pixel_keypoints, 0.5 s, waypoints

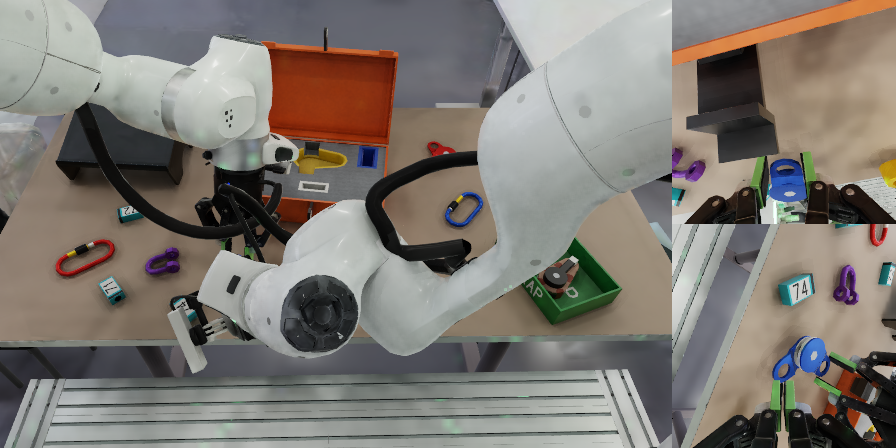R -132 111 766, -34 10 93, -39 -92 -5, 0. L -164 51 851, -10 87 48, 97 20 -15, 29. Camera 713, 2 -66 -75

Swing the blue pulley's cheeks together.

R400623513389624511385609512 L404446495409545498397542493
